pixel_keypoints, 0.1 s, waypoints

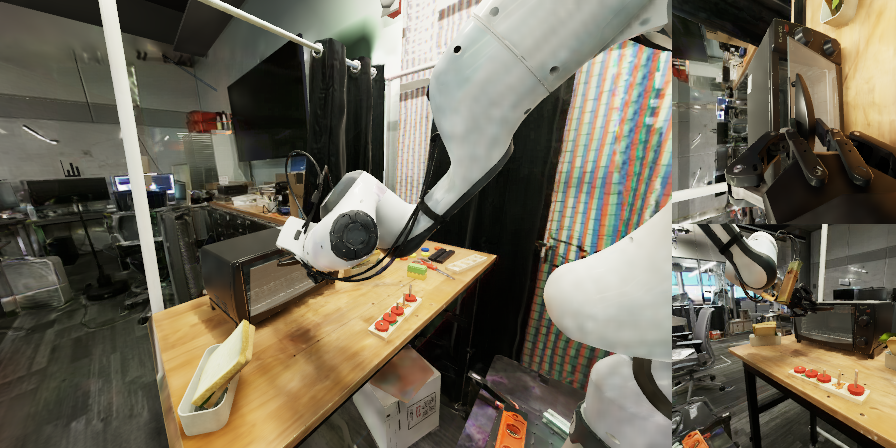R -86 90 632, -32 21 92, 35 93 -9, 27. Camera 421, -4 -97 -24

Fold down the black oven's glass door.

R487559469473556473477571476
